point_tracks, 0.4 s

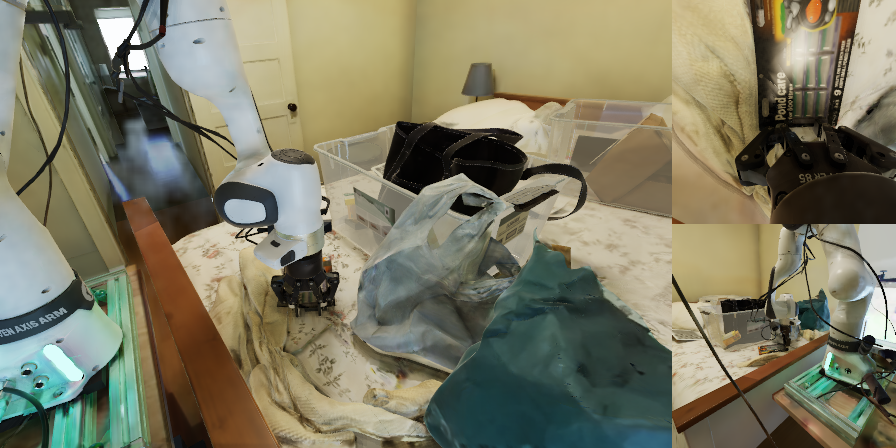R -59 185 706, 3 87 50, 100 -5 3, 44. Camera 534, -4 -86 -50
0: (304.0, 265.7, 0.646)
1: (293.6, 311.5, 0.705)
2: (323.3, 309.8, 0.707)

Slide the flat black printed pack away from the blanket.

0: (303.3, 265.3, 0.644)
1: (292.9, 311.2, 0.703)
2: (322.8, 309.5, 0.705)
